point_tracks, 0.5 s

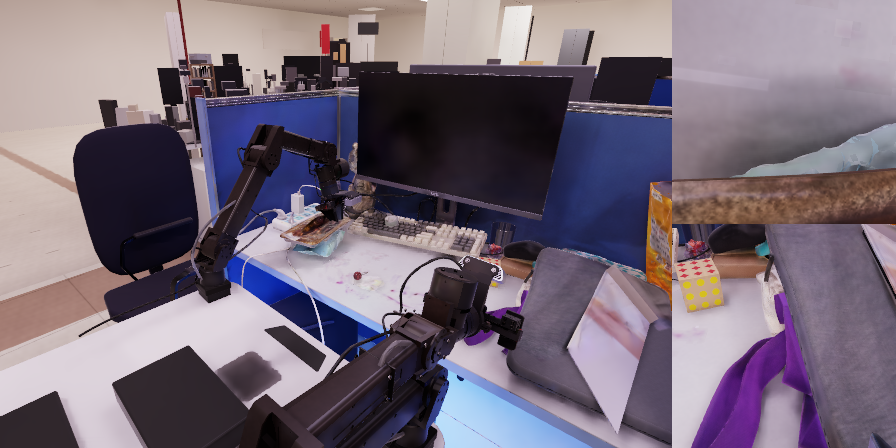R 276 154 703, 67 -3 74, 72 27 -64, 88. L 8 0 1250, 26 95 17, -58 30 -76, 18. Camera 554, 0 -92 -39
0: (456.9, 321.2, 0.614)
1: (458.4, 295.7, 0.737)
2: (515.1, 320.0, 0.668)
10: (328.7, 188.5, 1.229)
11: (335.0, 225.6, 1.235)
12: (341.7, 222.2, 1.264)

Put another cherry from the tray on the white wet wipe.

0: (456.9, 321.3, 0.614)
1: (458.4, 295.7, 0.737)
2: (515.1, 320.0, 0.668)
10: (327.9, 179.3, 1.211)
11: (334.4, 216.9, 1.218)
12: (340.9, 213.8, 1.245)
